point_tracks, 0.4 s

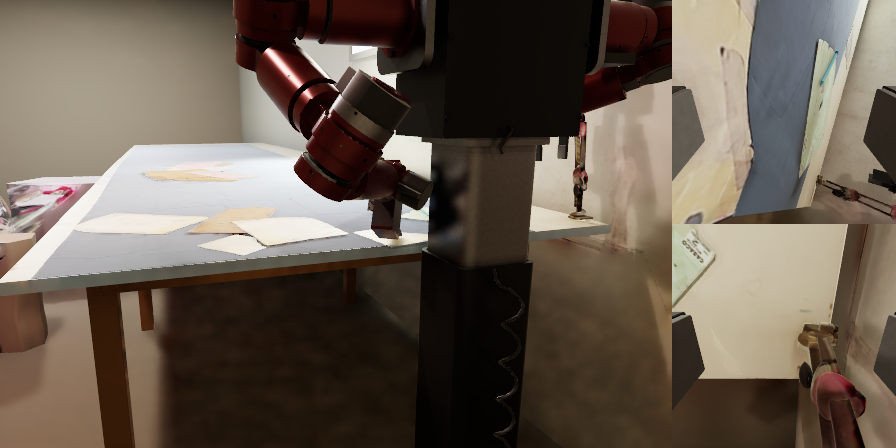R 592 -190 1366, 4 98 20, 93 -11 34, 78. L 141 -23 1137, 28 27 92, 14 -96 24, 77. Camera 273, 0 -98 -21
0: (551.9, 110.7, 1.342)
1: (535.9, 156.3, 1.349)
2: (563.7, 154.0, 1.383)
10: (387.8, 197.6, 1.026)
11: (399.4, 194.1, 1.148)
12: (394.8, 234.6, 1.125)

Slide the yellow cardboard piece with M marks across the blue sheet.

0: (551.9, 110.7, 1.342)
1: (536.1, 156.3, 1.350)
2: (563.6, 154.1, 1.383)
10: (387.7, 197.2, 1.031)
11: (399.3, 194.3, 1.154)
12: (394.6, 234.6, 1.130)
